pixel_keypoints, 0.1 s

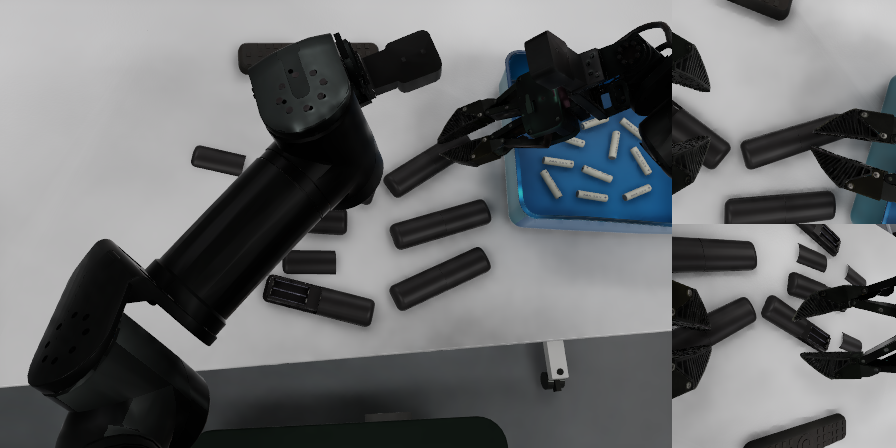R 147 -102 935, -76 27 59, -10 -95 31, 14. L 20 -93 915, 19 18 97, 34 91 -23, 43. Camera 872, 14 -32 -94

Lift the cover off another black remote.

R695335500613400501609368499 L559367508583431509556367508
